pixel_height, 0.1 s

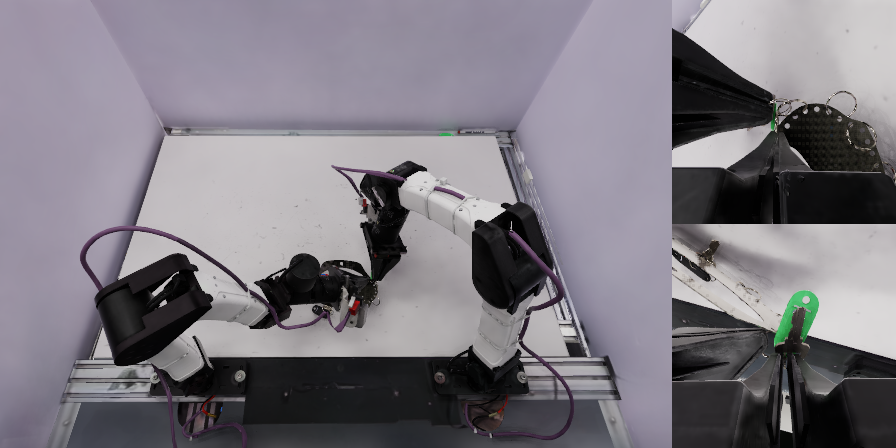R 95 746 320, -21 94 -28, 96 25 12, 3. L 68 756 304, 94 30 17, -9 67 -73, 1. Camera 854, 0 86 52, 100 0 0

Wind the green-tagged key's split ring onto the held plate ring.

R377272112504500500497 L366281104474495494499
